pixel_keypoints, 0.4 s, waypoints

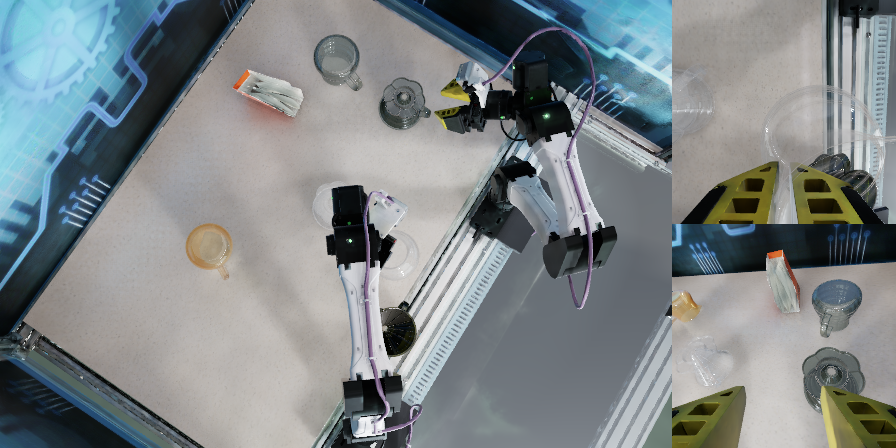R 217 -243 1224, -88 -12 46, 30 -89 35, 47. L 84 37 1211, 33 2 94, 80 53 -29, 7. Camera 1394, 1 -15 -99

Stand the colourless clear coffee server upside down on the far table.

R657348503593366485600334504 L509531487539512482530508482
